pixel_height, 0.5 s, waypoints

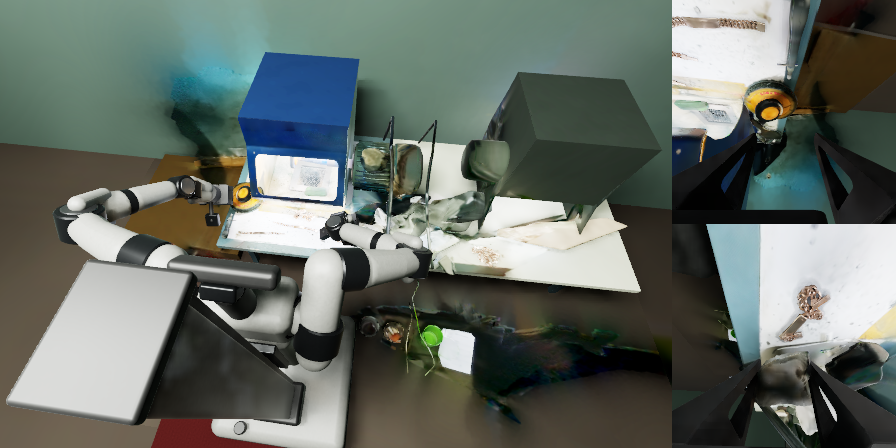R 71 1061 585, 33 94 2, -7 0 100, 54. L -421 959 701, -1 87 48, -100 0 -1, 69. Camera 1112, 0 85 52, 100 0 0

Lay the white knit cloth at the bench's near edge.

R318239061501501499460 L222198153500500500501
